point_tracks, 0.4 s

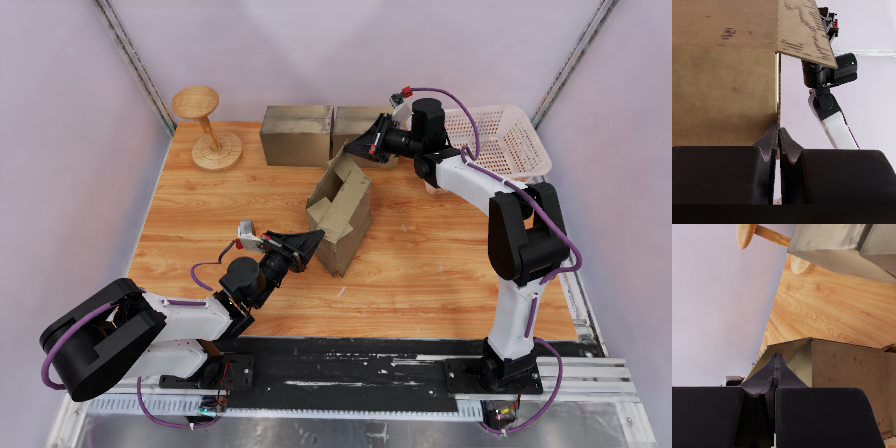R 33 -182 849, -84 -30 45, 41 18 89, 0. L -41 21 773, 51 -74 43, -2 -51 -86, 2. Camera 859, -2 -51 -86
0: (396.7, 157.9, 0.795)
1: (348.3, 145.1, 0.840)
2: (351.5, 148.3, 0.857)
10: (284.6, 279.0, 0.722)
11: (316.4, 231.3, 0.763)
12: (317.1, 236.3, 0.783)

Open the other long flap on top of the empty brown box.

0: (394.9, 155.0, 0.798)
1: (346.7, 143.3, 0.844)
2: (349.8, 146.6, 0.861)
10: (284.4, 279.7, 0.723)
11: (317.2, 233.6, 0.769)
12: (317.4, 238.1, 0.786)
